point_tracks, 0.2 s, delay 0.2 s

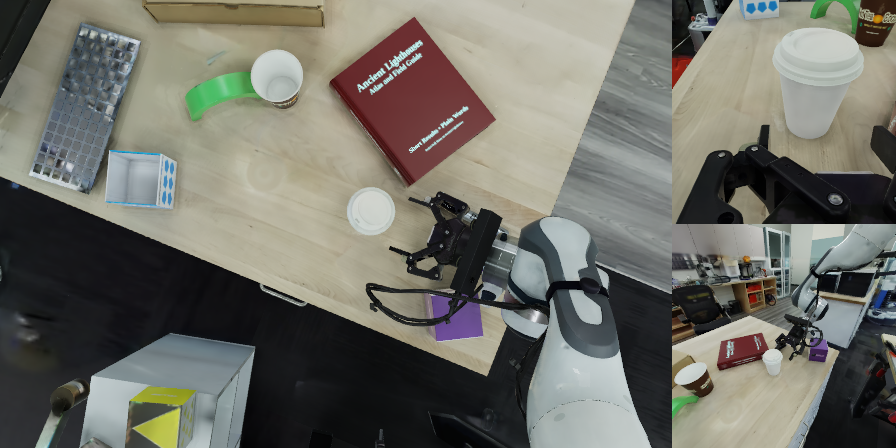R 115 0 979, -84 -32 43, 37 -93 4, 88. Camera 1026, 0 -4 -100
0: (463.2, 246.5, 0.927)
1: (389.0, 252.0, 0.977)
2: (411.0, 196.1, 0.981)

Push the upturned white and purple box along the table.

0: (452.3, 242.1, 0.930)
1: (378.9, 247.9, 0.980)
2: (400.8, 192.1, 0.984)
